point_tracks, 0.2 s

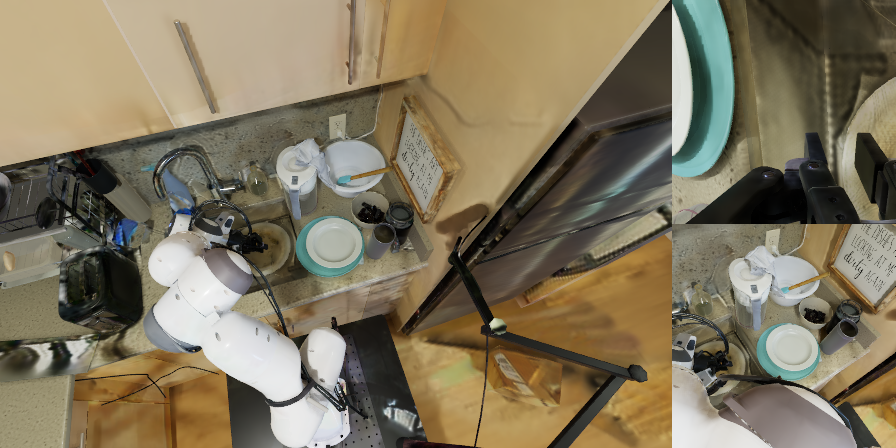R -282 93 1219, 66 27 70, -73 46 51, 24. Camera 1309, 0 -51 -86
0: (235.3, 240.9, 1.135)
1: (266.3, 245.7, 1.208)
2: (259.4, 250.6, 1.230)

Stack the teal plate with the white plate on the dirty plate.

0: (248.5, 247.6, 1.139)
1: (281.3, 246.8, 1.195)
2: (276.5, 252.3, 1.223)
